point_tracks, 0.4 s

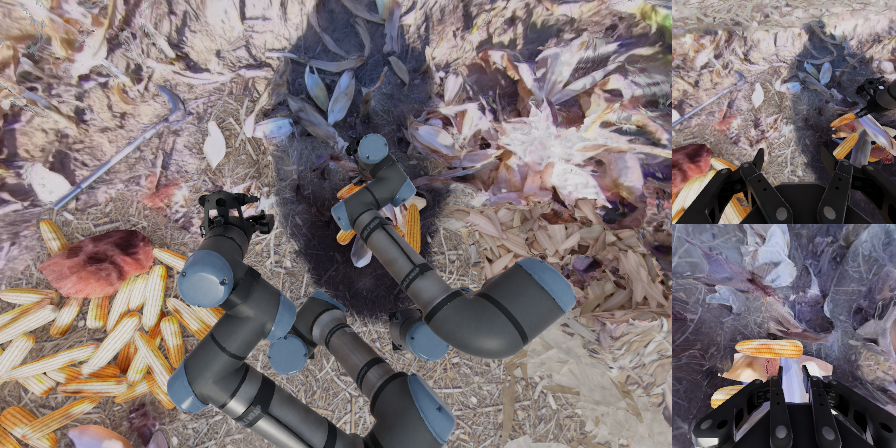R 119 -160 1077, 8 11 99, 87 -49 -2, 32. L -220 -23 726, -10 -35 93, 100 -5 8, 87. Camera 1144, 4 -17 -98
0: (370.6, 169.2, 0.958)
1: (363.2, 182.5, 1.077)
2: (376.1, 175.2, 1.076)
10: (233.2, 233.2, 0.614)
11: (266.9, 213.3, 0.731)
12: (221.3, 215.5, 0.722)

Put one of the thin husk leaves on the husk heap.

0: (372.3, 165.3, 0.925)
1: (368.6, 177.2, 1.044)
2: (373.7, 174.3, 1.043)
